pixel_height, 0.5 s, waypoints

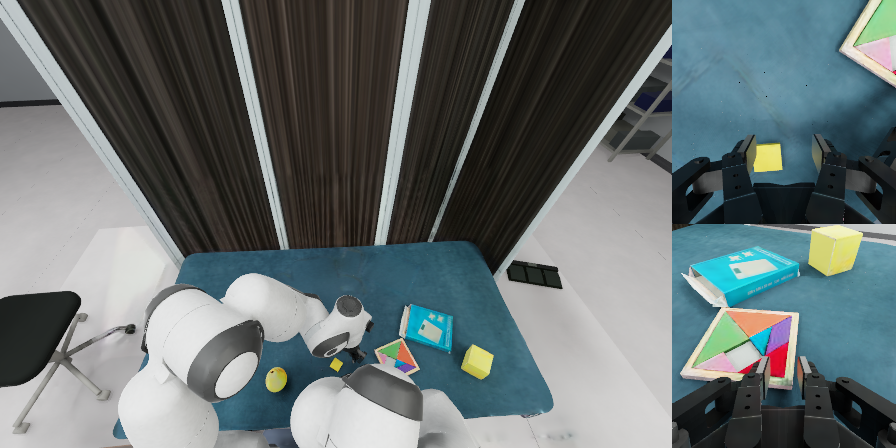R 168 1051 281, 74 53 41, 48 0 -88, 26. L 32 1029 356, 1 100 -3, 79 -2 -61, 50. Camera 1090, -1 72 69, 100 1 0

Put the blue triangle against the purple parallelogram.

R389379039501500500499 L337361051502491501499
